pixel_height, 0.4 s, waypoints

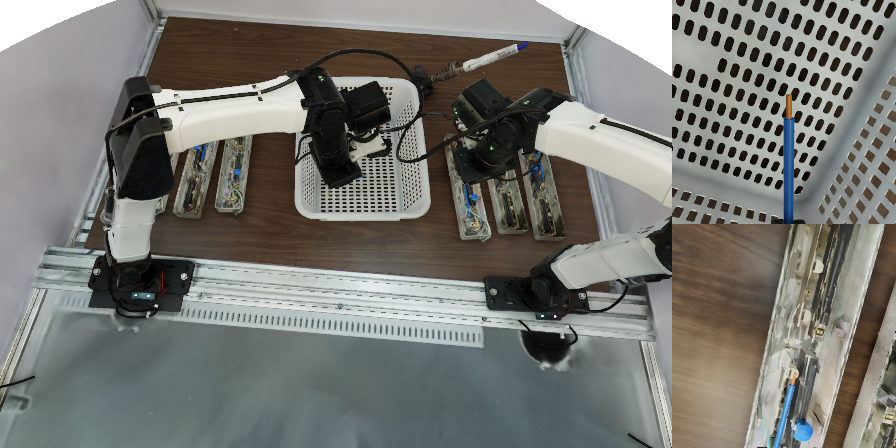R 286 680 410, 6 97 22, 96 -12 26, 17. L 15 672 387, 14 99 2, 39 -4 -92, 3. Camera 776, 1 92 40, 100 -1 0

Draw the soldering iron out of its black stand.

R473152115501473484505 L313159159507466497497
